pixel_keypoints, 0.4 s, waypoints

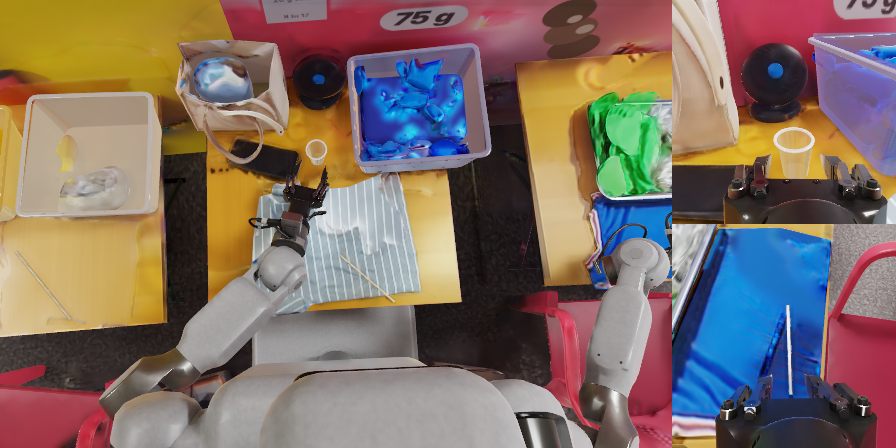R 712 90 1187, 49 5 87, 21 96 -17, 35. L -54 -141 1190, 20 -80 56, 98 21 -4, 55. Camera 1231, 0 -18 -98

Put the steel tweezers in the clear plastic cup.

R797559531793548527798570530 L470450519495399519467390518
